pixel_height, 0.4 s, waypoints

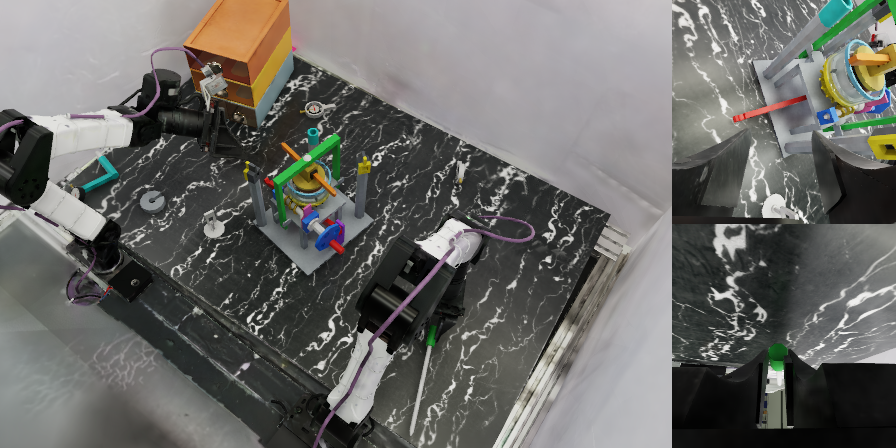R 201 1063 410, -6 97 -25, 96 -1 -28, 16. L -197 950 780, 93 36 12, 31 -55 -77, 59. Camera 1105, 1 85 53, 100 -1 0

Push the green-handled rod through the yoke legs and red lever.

R409329096490425494484 L253156125436470526489
